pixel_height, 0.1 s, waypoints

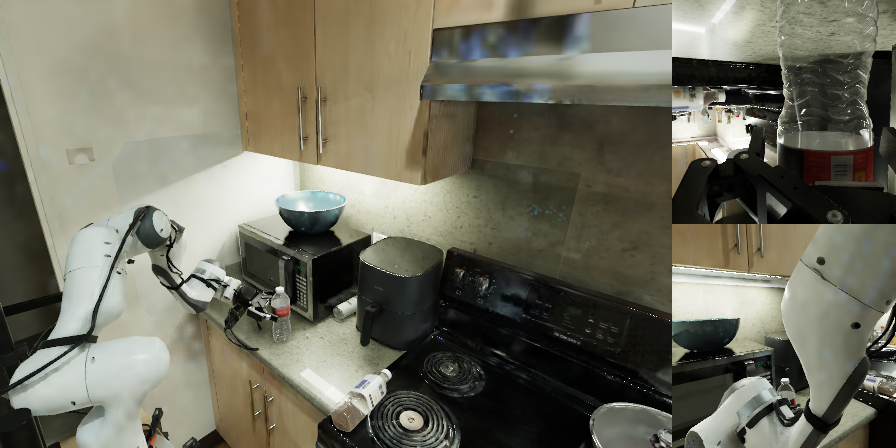R -182 742 1124, 93 28 -24, 25 0 97, 88. Camera 852, 0 35 94, 100 0 0

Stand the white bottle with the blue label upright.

R283311114501500501501
